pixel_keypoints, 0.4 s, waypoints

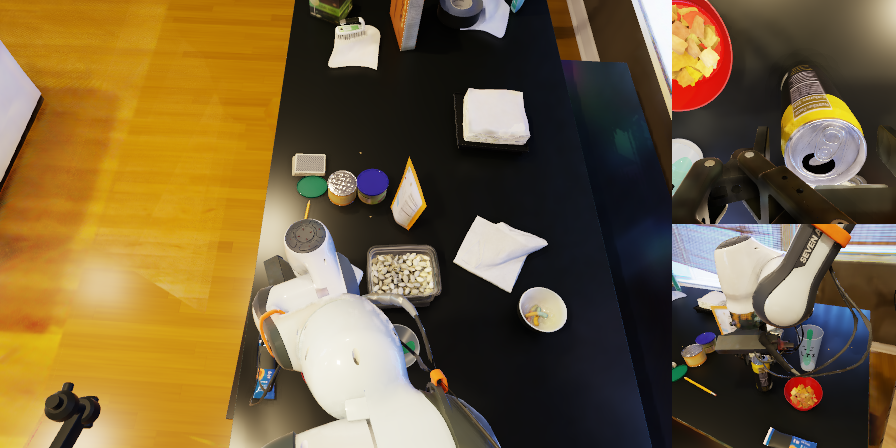R -22 166 1047, 8 43 90, -31 -84 44, 78. Camera 1138, 0 -46 -89

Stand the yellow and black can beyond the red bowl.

R483572459496631461483566466
